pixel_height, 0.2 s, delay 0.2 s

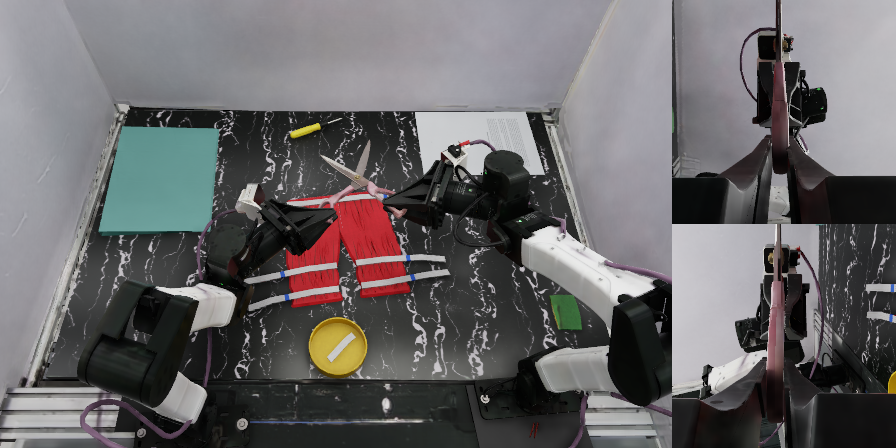R 112 701 481, -91 20 36, 19 98 -7, 11. L -3 722 469, 75 -11 65, -20 -98 6, 9. Camera 945, 2 85 53, 100 -2 0

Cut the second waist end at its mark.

R396203245500500500523 L326214221499500500491
